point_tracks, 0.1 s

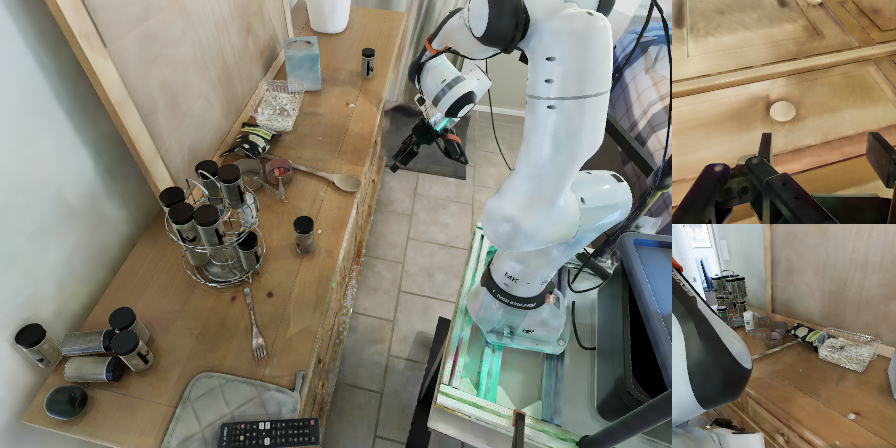R 175 -180 1266, -57 60 56, -22 55 -81, 71. Camera 1074, 0 -64 -77
0: (422.0, 135.2, 1.199)
1: (396.0, 157.4, 1.303)
2: (392.8, 170.6, 1.230)

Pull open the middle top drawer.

0: (410.4, 145.0, 1.237)
1: (384.8, 165.3, 1.337)
2: (381.4, 177.6, 1.270)
